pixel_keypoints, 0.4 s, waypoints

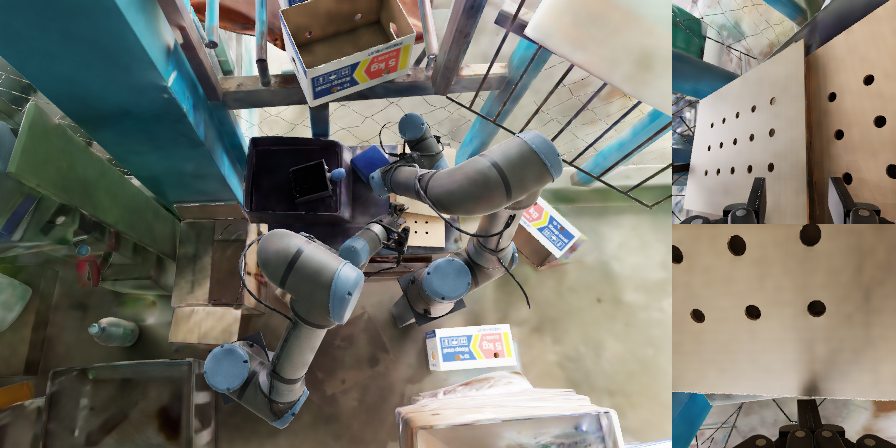R 293 -283 1552, 27 -3 96, -94 -22 25, 0. L 214 -31 1456, 57 -35 75, -10 87 48, 44. Camera 2031, 0 -30 -95

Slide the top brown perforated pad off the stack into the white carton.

R583367504590378503581375505 L548505500565501502568470498
